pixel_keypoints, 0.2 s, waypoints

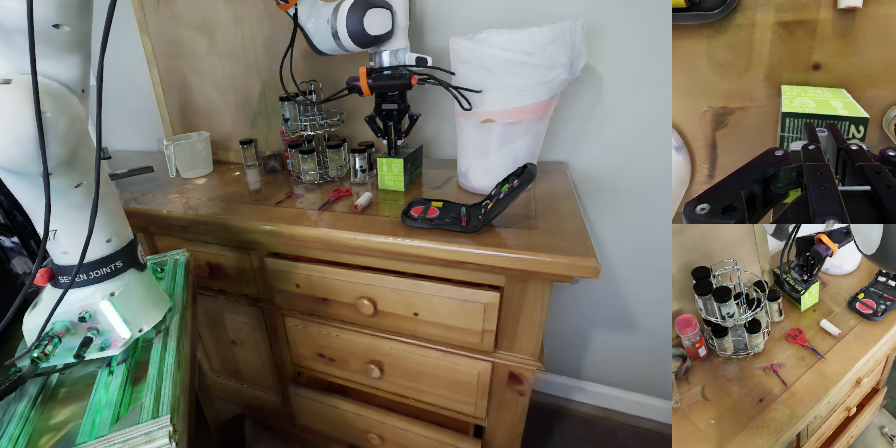R 138 -178 865, 12 89 45, -89 -11 45, 11. Camera 335, -10 -89 -44

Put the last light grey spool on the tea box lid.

R555305502560382503552382497
